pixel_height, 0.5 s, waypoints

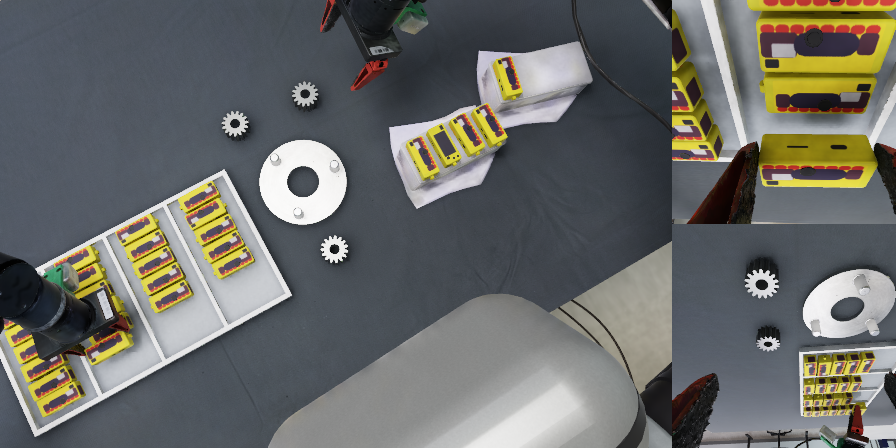R 4 733 357, -39 90 -21, 42 -3 -91, 85. L -330 861 -16, 15 95 -27, 87 0 50, 60. Camera 919, 0 98 18, 100 0 0

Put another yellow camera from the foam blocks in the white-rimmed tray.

R491058122501518499501 L104341059500500500487
